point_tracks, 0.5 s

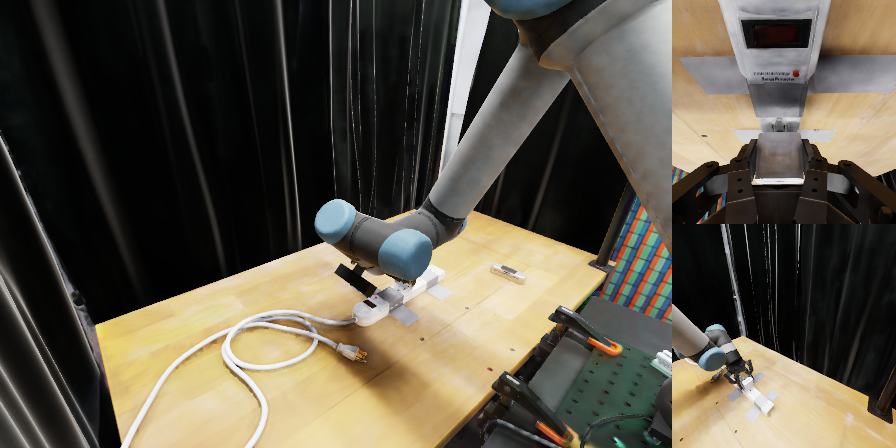R 152 122 788, 54 45 71, -63 -35 70, 39. Camera 515, 1 -90 -44
0: (378.3, 257.2, 0.702)
1: (411.8, 282.9, 0.767)
2: (392.2, 271.1, 0.809)

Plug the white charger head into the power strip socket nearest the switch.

0: (378.1, 260.2, 0.706)
1: (404.8, 281.7, 0.784)
2: (398.1, 277.7, 0.798)
